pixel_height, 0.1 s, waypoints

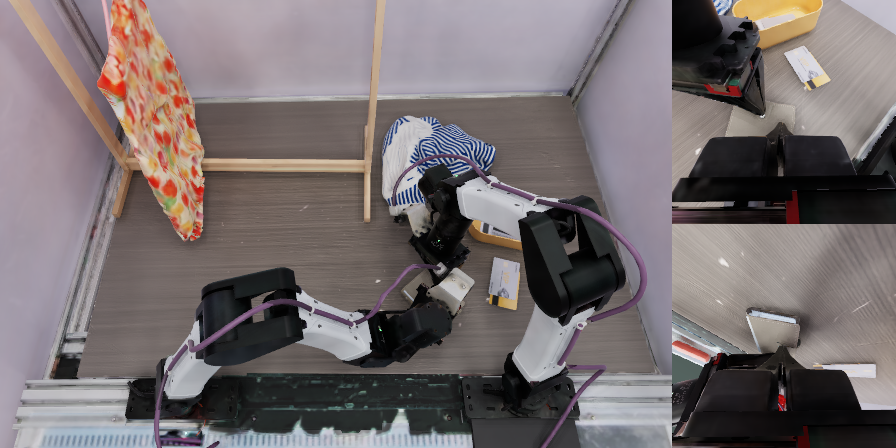R 178 922 389, -21 96 -16, 75 26 61, 0. L 186 921 340, 63 44 64, 72 -3 -69, 0. Camera 960, -2 87 50, 100 3 0

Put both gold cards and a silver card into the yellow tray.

R439281048499499500500 L440308030498500505500
